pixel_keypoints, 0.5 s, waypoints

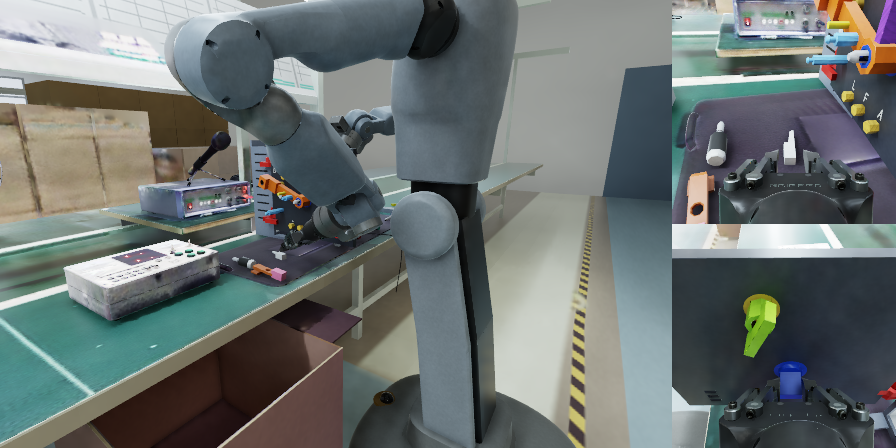R -63 -70 988, -45 81 -37, -77 -14 62, 24. L -125 61 898, -57 35 75, 73 -21 65, 30. Camera 309, 0 -97 -24

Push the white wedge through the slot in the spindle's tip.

R497415500481463507475462492 L478515508459536501446541505
